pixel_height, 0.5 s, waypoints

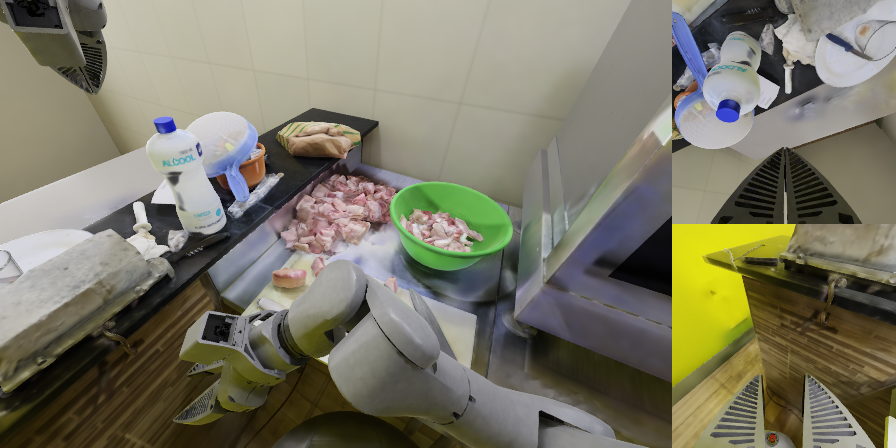R -229 481 142, -74 67 -7, -9 0 100, 52. L -376 111 451, -44 74 51, -83 -12 -55, 0. Base. Camera 625, 0 66 75, 100 0 0

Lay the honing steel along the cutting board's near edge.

R191394144500500500501 L089083515 B500500528
